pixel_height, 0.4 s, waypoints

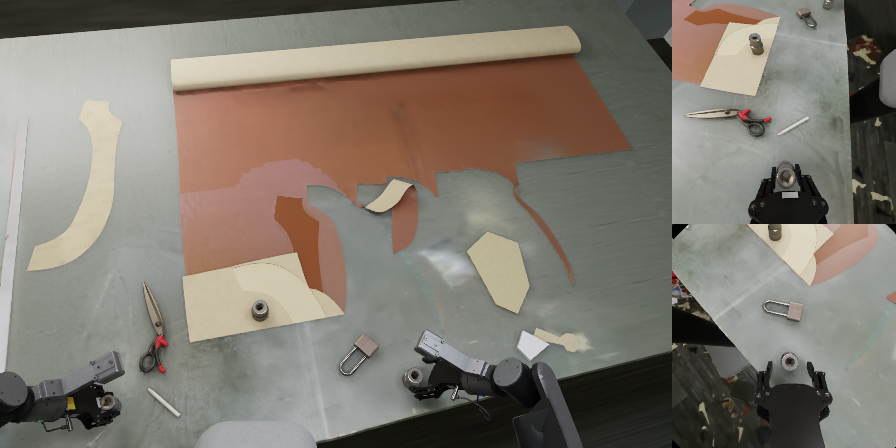R 305 1121 303, -44 86 25, 49 0 87, 65. L -341 1134 229, 39 90 18, 44 -1 -90, 35. Camera 1191, 9 85 51, 99 -10 0

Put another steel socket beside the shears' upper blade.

R422375070500500500501 L165352069500522500487
